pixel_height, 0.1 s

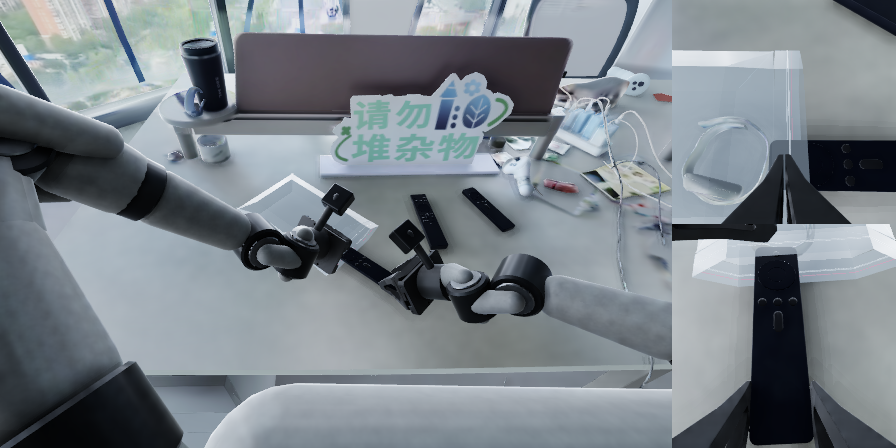R 115 515 366, -55 67 51, 69 2 72, 36. L 19 494 436, 49 64 59, 76 1 -64, 1. Base. Camera 546, 2 71 70, 100 -2 0

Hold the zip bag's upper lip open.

R388279028500500500464 L340243052500500500499
